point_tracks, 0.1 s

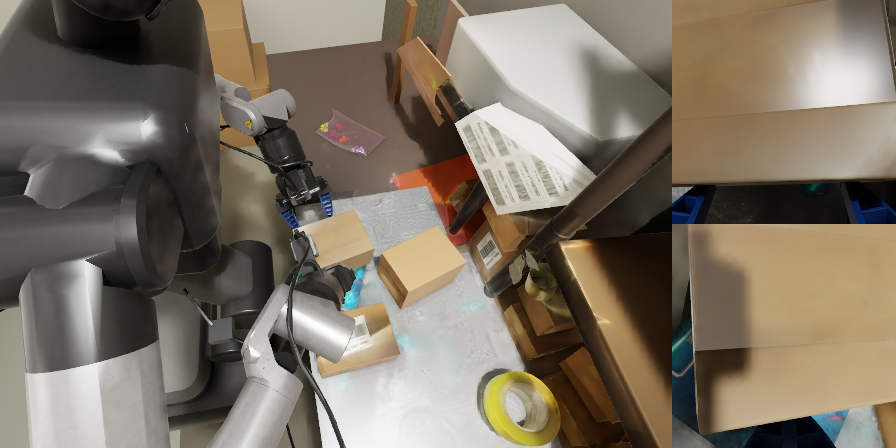R -15 112 752, 8 -11 99, 91 -39 -12, 0. L -52 0 817, 35 86 37, -91 40 -7, 69. Camera 807, 0 -52 -85
0: (323.0, 290.5, 0.633)
1: (325.4, 275.7, 0.753)
2: (333.6, 272.3, 0.751)
10: (295.0, 179.2, 0.773)
11: (297.8, 231.5, 0.814)
12: (331.4, 216.8, 0.820)

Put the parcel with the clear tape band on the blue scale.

0: (309.7, 299.1, 0.626)
1: (317.0, 281.9, 0.746)
2: (325.4, 279.4, 0.743)
10: (297.8, 187.0, 0.765)
11: (297.0, 239.5, 0.805)
12: (331.9, 227.6, 0.807)
